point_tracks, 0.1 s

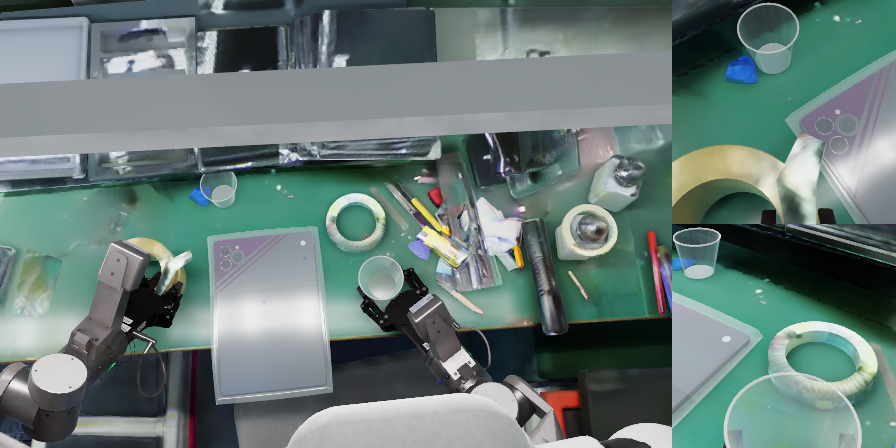R 69 89 1073, -56 -63 54, 80 -57 16, 57. L -245 88 1014, 31 -40 86, 89 43 -13, 25. Camera 1089, 0 -27 -96
0: (430.7, 338.8, 1.008)
1: (361.2, 297.1, 1.066)
2: (401.1, 267.5, 1.079)
10: (118.2, 328.7, 0.910)
11: (179.7, 291.6, 1.011)
12: (153.0, 278.0, 1.017)

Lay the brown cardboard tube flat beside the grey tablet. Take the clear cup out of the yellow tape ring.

0: (430.3, 339.1, 1.008)
1: (361.3, 297.0, 1.067)
2: (400.3, 268.2, 1.079)
10: (123.9, 330.7, 0.930)
11: (176.2, 290.5, 1.032)
12: (164.4, 284.5, 1.035)
